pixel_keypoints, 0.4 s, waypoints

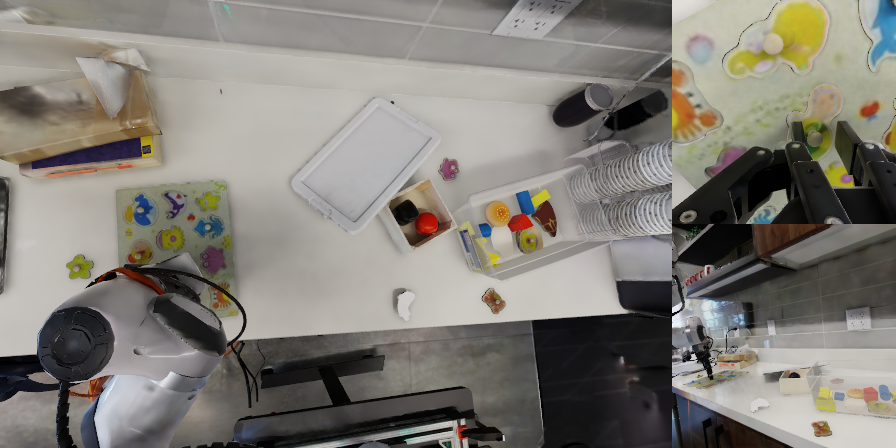R -326 101 617, -23 -2 97, -92 -33 -23, 27. Camera 700, 17 -16 -97

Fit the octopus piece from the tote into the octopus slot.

R318597465350580471330571473
